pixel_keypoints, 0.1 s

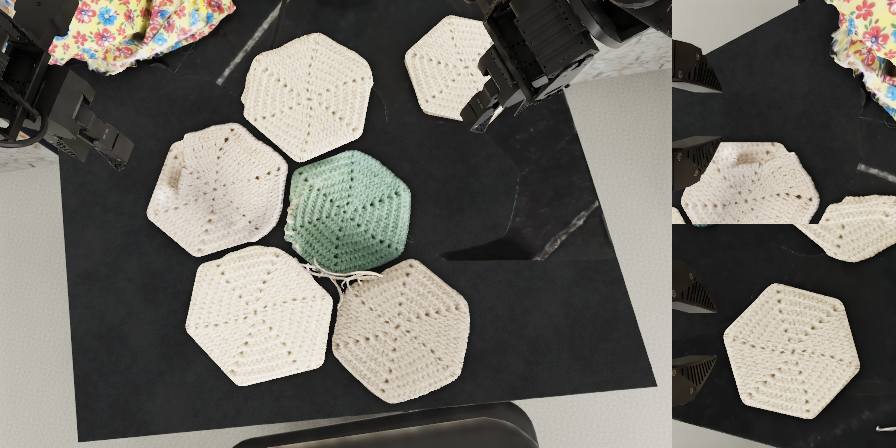R 201 -140 854, 1 19 98, 88 -46 7, 42. L -288 -87 833, 7 28 96, 96 26 -14, 43. Camera 853, -6 -28 -96

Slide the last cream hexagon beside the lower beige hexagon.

R692237515645311514691281512 L222330500292405500242384500
